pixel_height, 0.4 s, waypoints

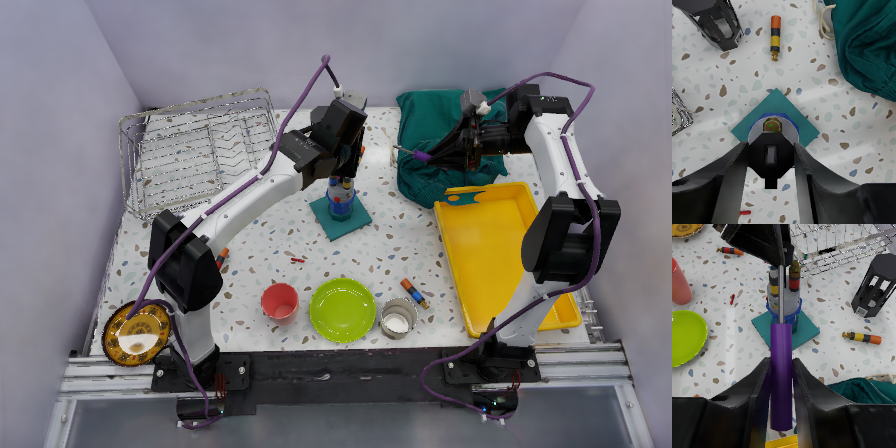R 189 698 549, -97 21 10, 10 1 99, 17. L 9 736 567, 20 67 72, 96 1 -27, 34. Camera 961, 0 87 49, 100 0 0

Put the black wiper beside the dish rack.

R431156263500500500483 L342146269502500499466
